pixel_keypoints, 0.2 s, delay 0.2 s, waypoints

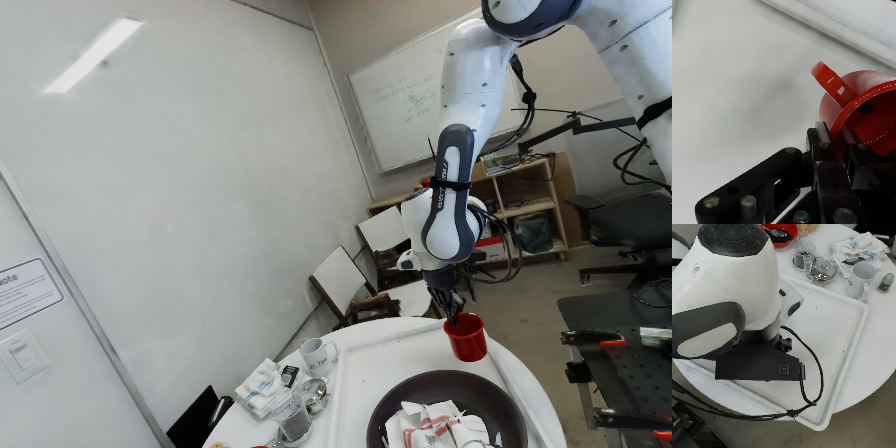R 294 243 821, 34 91 23, 30 13 -95, 9. Camera 649, -34 -92 -21

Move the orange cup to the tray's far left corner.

R604577493615638485620642495
